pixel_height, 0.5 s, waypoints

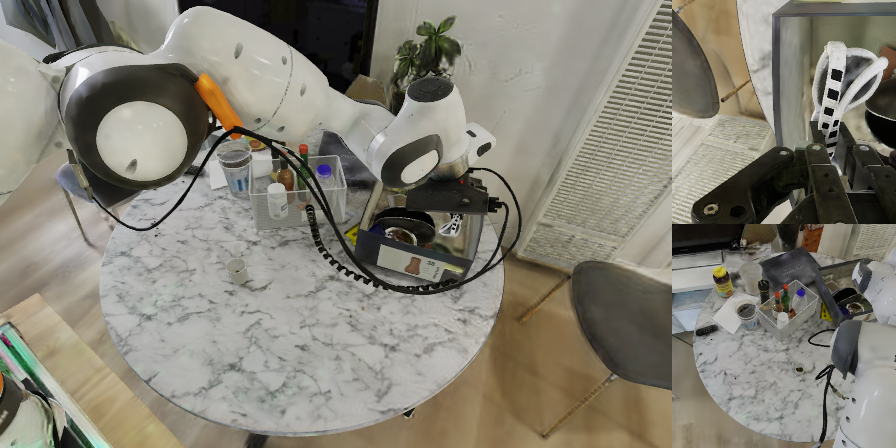R 283 553 607, 40 90 17, -86 30 41, 14. Camera 735, 2 70 71, 100 -3 0

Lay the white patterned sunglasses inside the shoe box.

R457232107501501500486
